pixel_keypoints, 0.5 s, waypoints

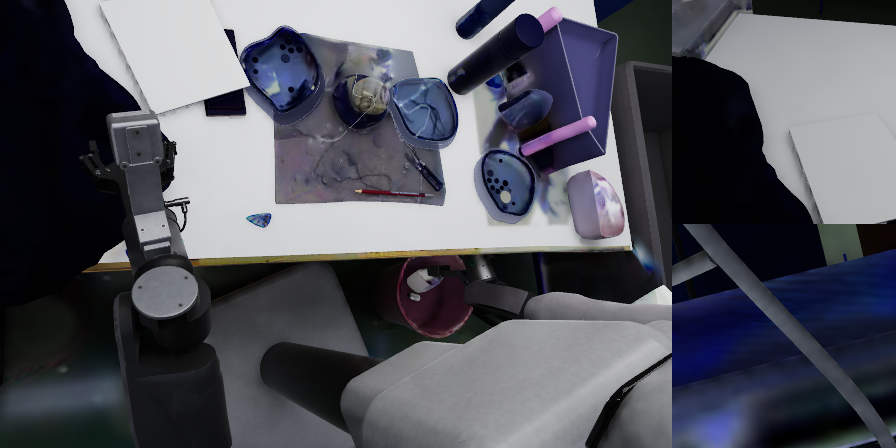R 279 -59 1217, -26 -89 36, -81 0 -59, 25. L -267 -100 638, -41 -70 58, 90 -21 39, 70. Camera 849, 36 -17 -92

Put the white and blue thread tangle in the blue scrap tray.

R632520507621455505611453510
